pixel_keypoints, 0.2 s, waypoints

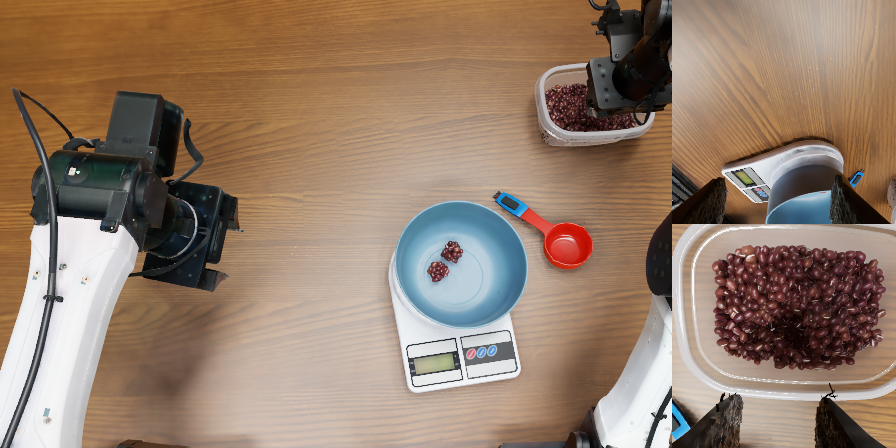R 358 -158 882, 1 18 98, 99 -12 1, 31. L -126 29 735, 30 22 93, 21 -96 17, 48. Camera 912, -1 -33 -95

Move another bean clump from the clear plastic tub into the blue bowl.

R814260512751319509792313511 L329503500395492501380586500
